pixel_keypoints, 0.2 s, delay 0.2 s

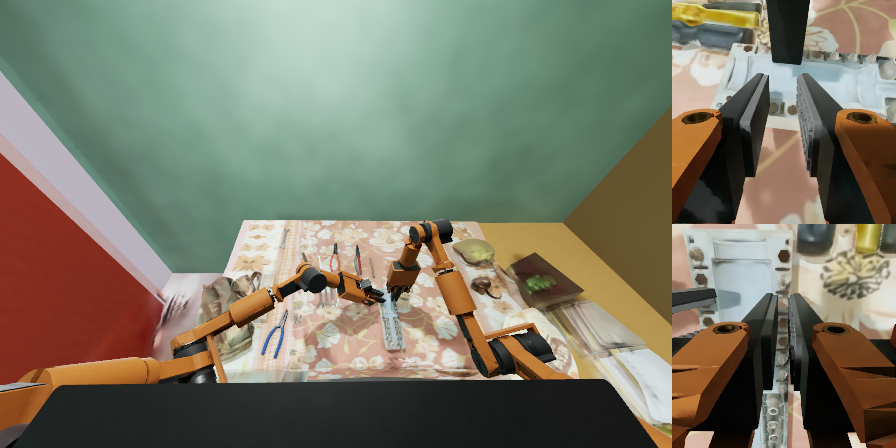R 210 261 820, 0 72 69, 100 -1 2, 6. L 159 262 816, 76 39 52, 14 68 -72, 16. Base. Camera 791, 0 -73 -69

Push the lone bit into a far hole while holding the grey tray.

R566580488551607490566605495 L519594480546616477542598488 B500500499
